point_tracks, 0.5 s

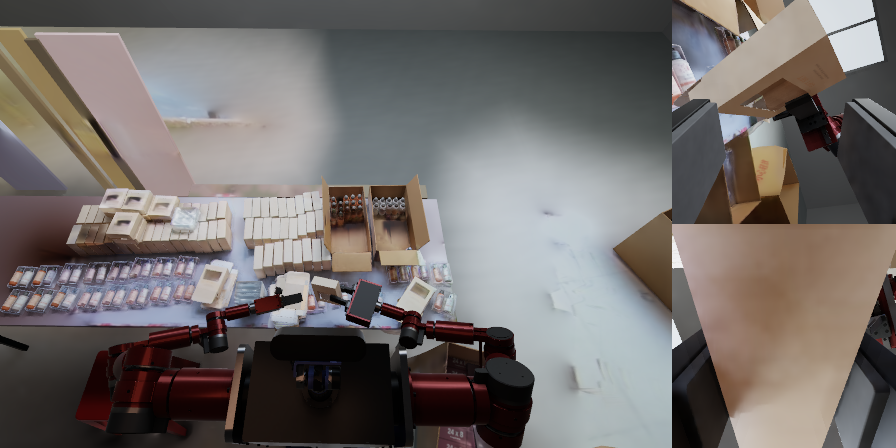R 0 243 1265, -94 -27 21, -34 70 -63, 36. L -133 258 1246, 95 -17 25, 20 -28 -94, 50. Camera 1373, 1 -54 -84
0: (368.7, 304.0, 1.240)
1: (338.6, 286.7, 1.282)
2: (333.2, 299.7, 1.247)
10: (262.7, 306.4, 1.216)
11: (298.5, 297.5, 1.213)
12: (296.5, 299.2, 1.279)

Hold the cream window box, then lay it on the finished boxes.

0: (370.2, 301.9, 1.237)
1: (338.1, 291.1, 1.284)
2: (335.4, 294.6, 1.230)
10: (265.2, 302.3, 1.232)
11: (299.0, 291.5, 1.217)
12: (300.6, 298.9, 1.276)
